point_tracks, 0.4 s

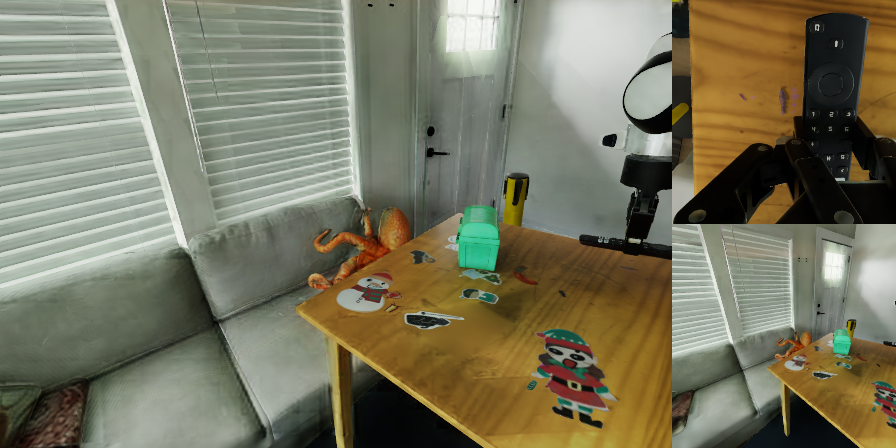R 544 38 599, 9 93 36, -65 33 -68, 36. Camera 374, -9 -92 -38
0: (649.2, 181.1, 0.555)
1: (632.7, 239.2, 0.618)
2: (631.8, 250.6, 0.580)

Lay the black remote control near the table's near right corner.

0: (653.5, 195.0, 0.566)
1: (635.2, 253.6, 0.619)
2: (635.1, 258.0, 0.606)
